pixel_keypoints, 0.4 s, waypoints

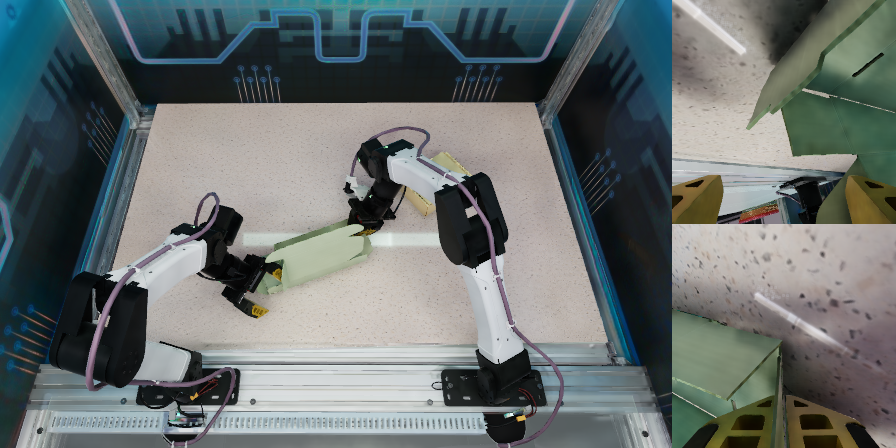R 49 24 1060, -40 68 62, 82 -4 57, 1. L -135 149 942, 61 50 62, 49 -85 20, 63. Camera 946, 0 -50 -86

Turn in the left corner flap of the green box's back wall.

R543461500518515502523515498 L406550518453559529433614522
